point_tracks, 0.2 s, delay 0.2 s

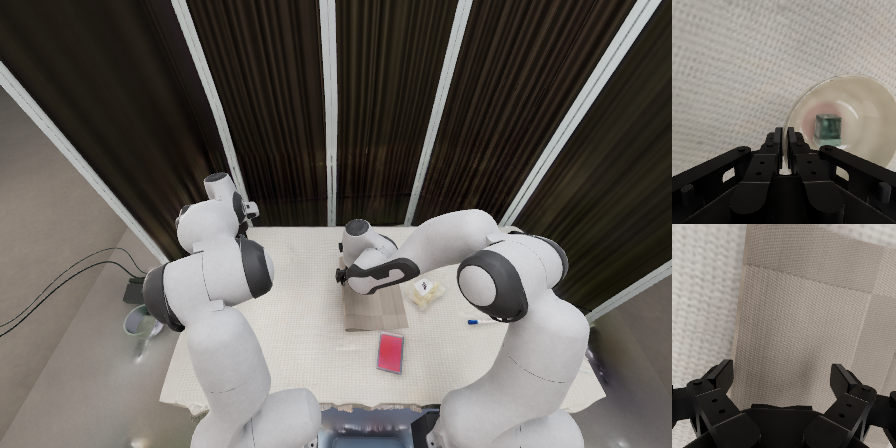R 74 214 1112, 4 63 78, 98 -18 9, 85. L -337 96 1125, 9 73 68, 39 60 -70, 4. Camera 1067, -3 -64 -77
0: (356.1, 264.5, 1.019)
1: (342.1, 283.9, 1.108)
2: (369.3, 278.4, 1.117)
10: (237.3, 226.5, 1.044)
11: (247.9, 251.5, 1.117)
12: (246.7, 247.3, 1.134)

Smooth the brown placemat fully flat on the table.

0: (374.3, 261.1, 1.025)
1: (362.3, 285.0, 1.104)
2: (384.8, 271.1, 1.133)
10: (237.3, 226.4, 1.044)
11: (247.8, 251.1, 1.118)
12: (246.8, 247.6, 1.132)
